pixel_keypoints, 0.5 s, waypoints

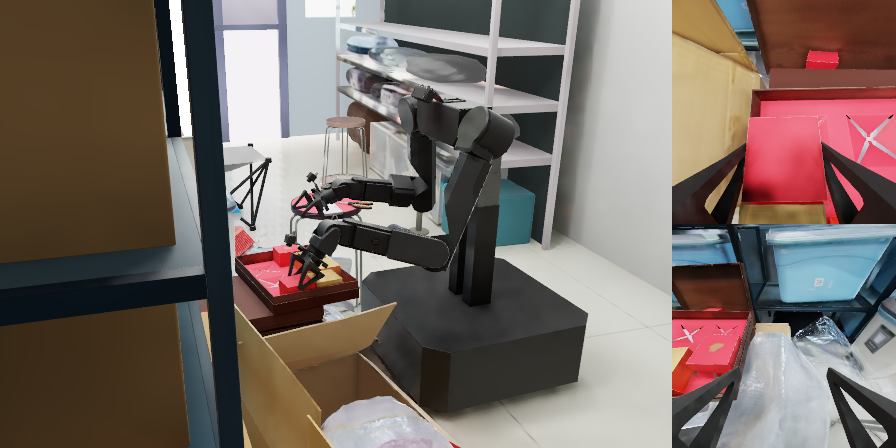R -128 -47 2224, -86 48 -17, -35 -31 89, 99. L -113 162 1792, -56 83 -5, -42 -23 88, 80. Camera 829, 0 -94 -34

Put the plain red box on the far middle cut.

R493456500 L482502490452547487463561491
